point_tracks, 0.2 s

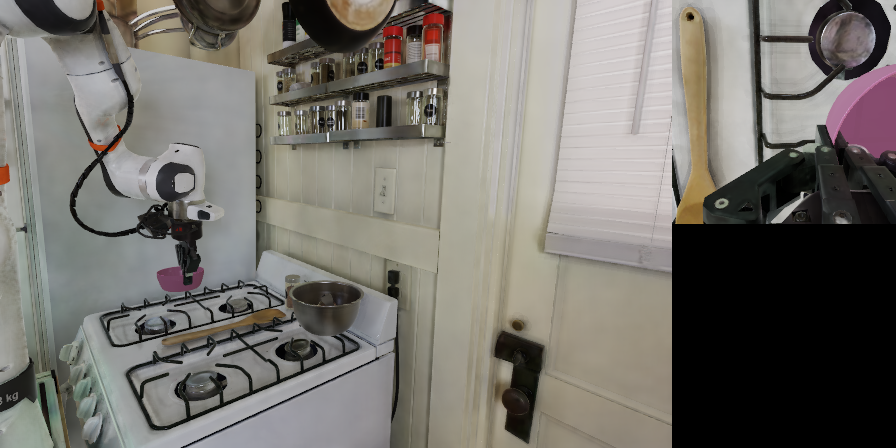R -389 145 976, -8 97 24, -62 -24 75, 4. Camera 451, 2 -99 -17
0: (187.0, 235.5, 0.947)
1: (188.9, 281.1, 0.967)
2: (186.1, 278.0, 0.985)

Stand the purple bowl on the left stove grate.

0: (198.6, 241.5, 0.976)
1: (199.6, 285.0, 1.000)
2: (197.0, 282.1, 1.015)
